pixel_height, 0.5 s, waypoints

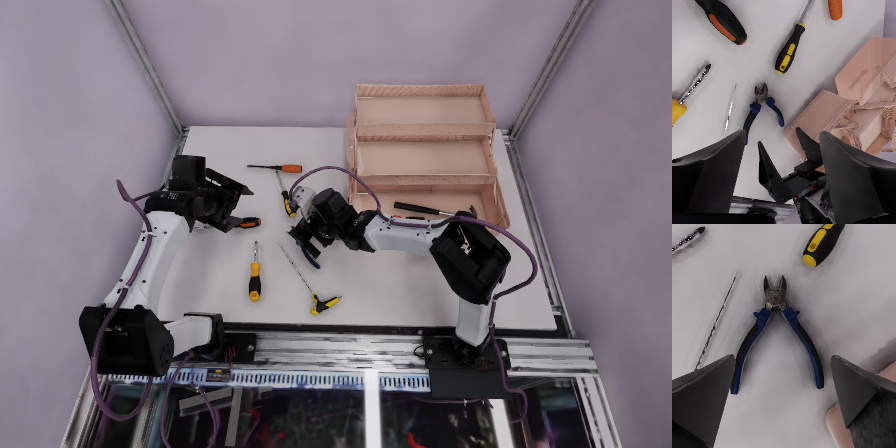R -68 857 500, -58 66 48, 56 -11 82, 87. L -241 744 510, 16 78 61, 42 -61 67, 70. Camera 944, -1 85 52, 100 1 0

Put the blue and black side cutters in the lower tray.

R306235032500497501501 L241205199500500500501
